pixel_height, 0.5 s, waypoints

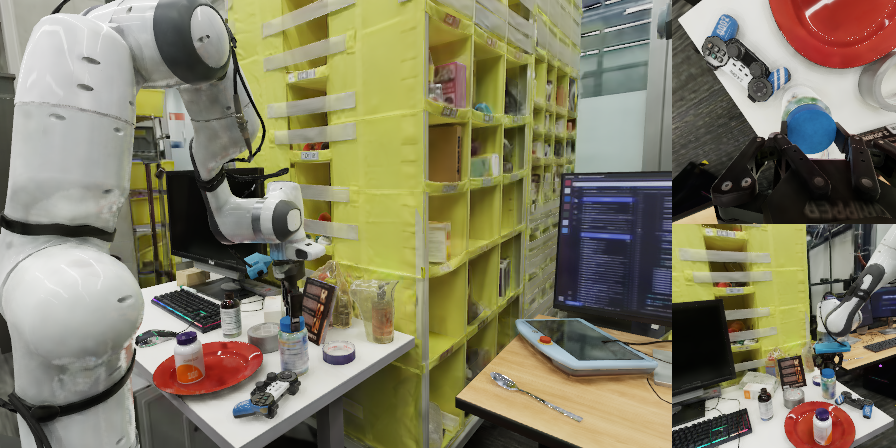R -120 365 876, 0 100 -1, -29 1 96, 60. Camera 489, -1 14 99, 100 4 0

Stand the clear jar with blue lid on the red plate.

R277295196501500500460
